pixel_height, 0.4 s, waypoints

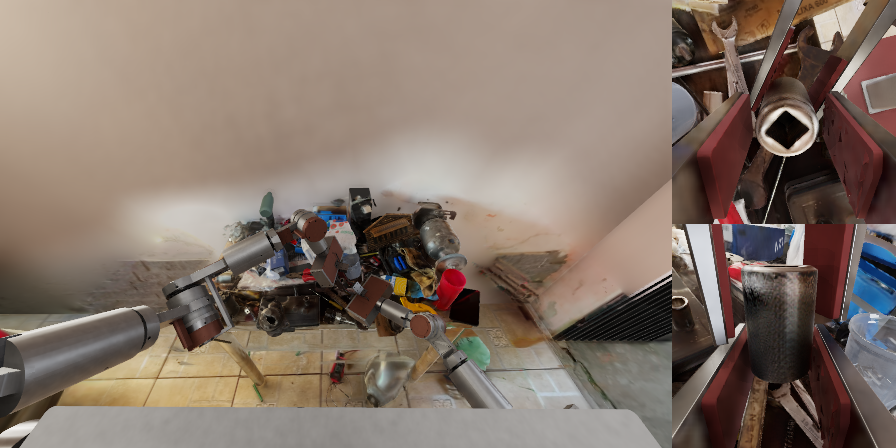R 32 735 459, -66 38 65, 63 -20 75, 24. L 18 710 463, 40 91 -10, -25 0 -97, 33. Base. Camera 881, 0 68 73, 100 1 0

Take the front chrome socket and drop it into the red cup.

R346285152501500500485 L342281174500500500509 B500500500
